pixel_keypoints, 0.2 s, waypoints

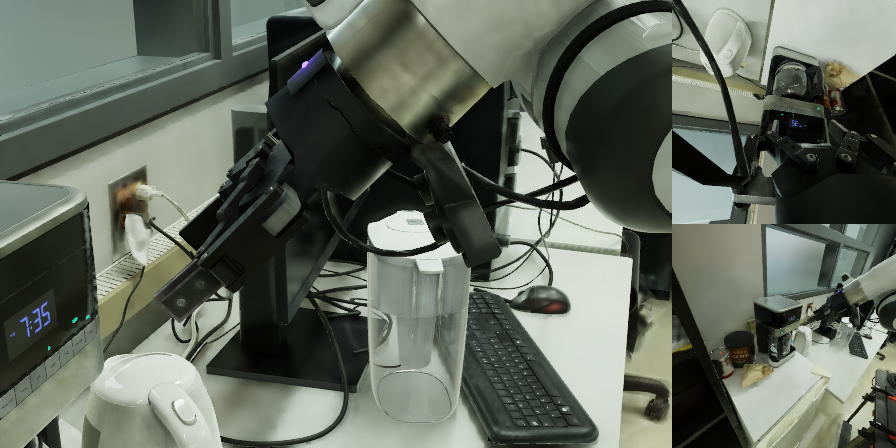R -97 31 532, -72 65 26, 1 39 -92, 87. Camera 543, 0 -94 -34

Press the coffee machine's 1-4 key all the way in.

R482379499357522503328641495
